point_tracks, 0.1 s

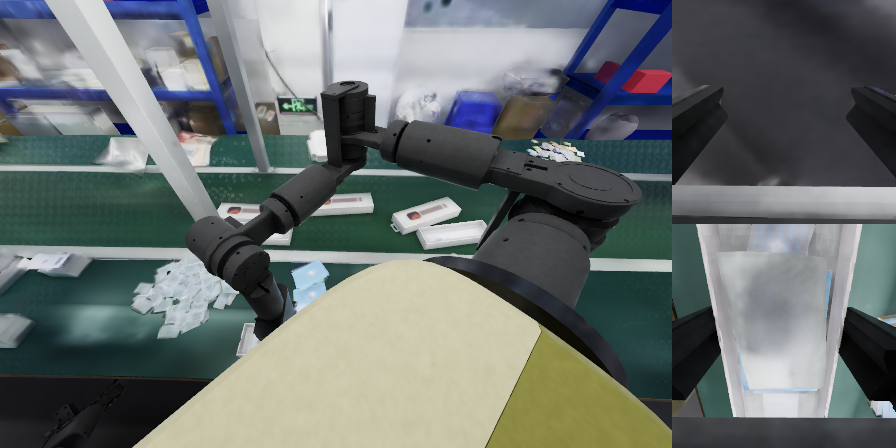R -109 278 543, 1 66 75, 1 -75 66, 67. L -654 474 627, -48 5 87, 72 -54 43, 78. Base. Head -42 49. Camera 609, 0 -66 -75
0: (280.7, 324.5, 0.452)
1: (287.4, 362.2, 0.514)
2: (292.7, 322.0, 0.571)
10: (75.4, 428.3, 0.523)
11: (118.1, 381.7, 0.649)
12: (76.3, 412.4, 0.606)
base: (0.000, 0.000, 0.000)
head: (-0.740, 0.850)

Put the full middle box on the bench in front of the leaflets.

0: (280.7, 325.6, 0.454)
1: (286.9, 365.7, 0.512)
2: (292.8, 320.8, 0.576)
10: (75.3, 428.2, 0.522)
11: (118.1, 381.7, 0.649)
12: (76.2, 412.4, 0.606)
head: (-0.739, 0.849)
